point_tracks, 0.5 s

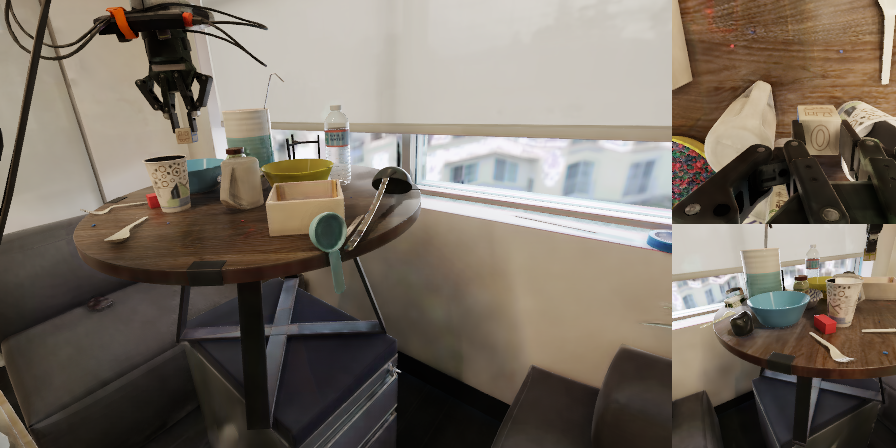R -292 -188 659, 7 93 35, -100 7 2, 30. Camera 231, -5 -93 -36
0: (169.4, 57.5, 0.617)
1: (197.3, 125.3, 0.658)
2: (171.8, 127.3, 0.659)

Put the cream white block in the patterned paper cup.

0: (152.6, 60.8, 0.653)
1: (171.9, 125.6, 0.696)
2: (162.1, 126.1, 0.697)
